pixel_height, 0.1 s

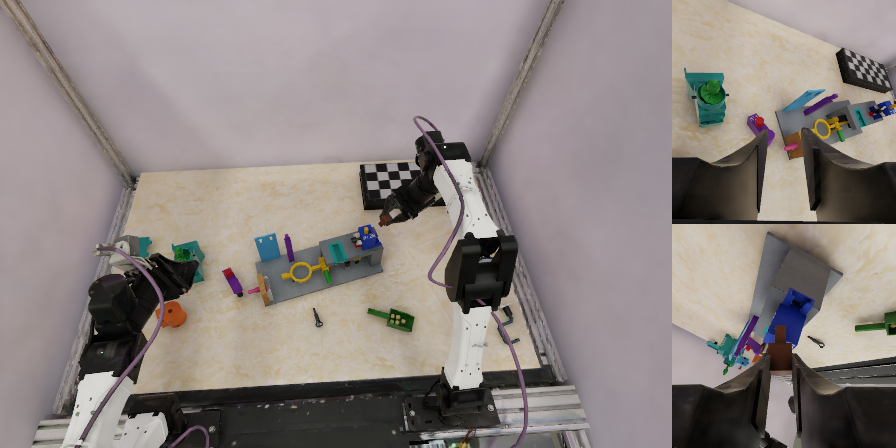R 130 792 562, -34 93 14, 57 32 -76, 22. L -327 746 401, 17 26 95, 88 -48 -3, 36. Camera 983, 0 83 56, 100 0 0

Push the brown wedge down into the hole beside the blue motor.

R388221179482517498478 L185266236500500500501
